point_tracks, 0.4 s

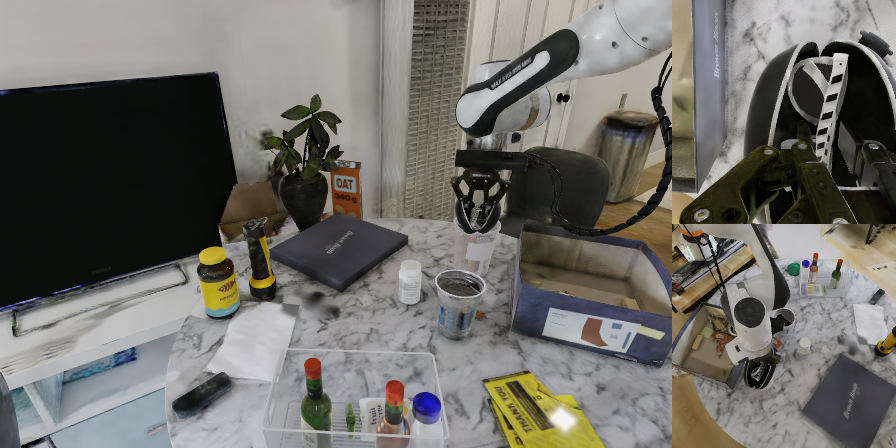R 346 -27 976, 4 90 43, -94 -11 32, 28. Camera 606, -3 -89 -45
0: (482.0, 166.2, 0.924)
1: (486.5, 214.0, 0.968)
2: (466.2, 212.1, 0.983)

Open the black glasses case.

0: (481.1, 168.0, 0.929)
1: (484.7, 215.2, 0.976)
2: (464.7, 213.0, 0.990)
